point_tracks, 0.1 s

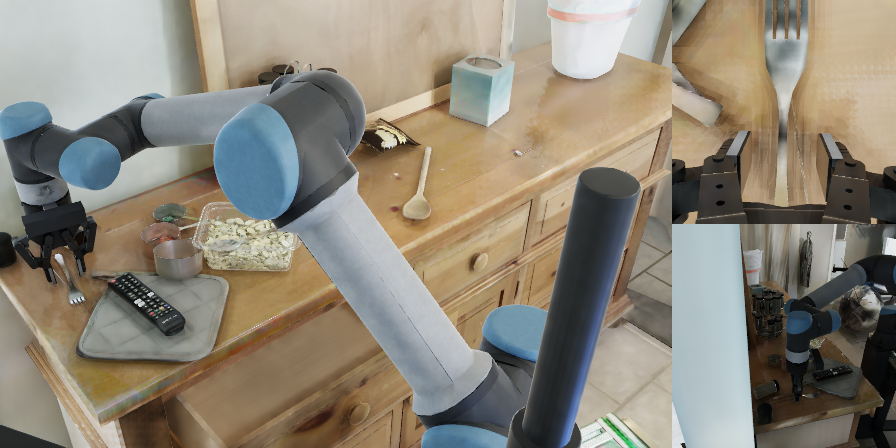R -468 79 1247, 0 83 56, -87 28 -41, 37. Camera 1083, 0 -82 -57
0: (49.4, 211.5, 1.179)
1: (81.9, 264.5, 1.259)
2: (48.1, 274.6, 1.235)

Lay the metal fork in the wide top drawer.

0: (49.7, 211.9, 1.180)
1: (81.2, 265.2, 1.258)
2: (49.8, 274.7, 1.237)
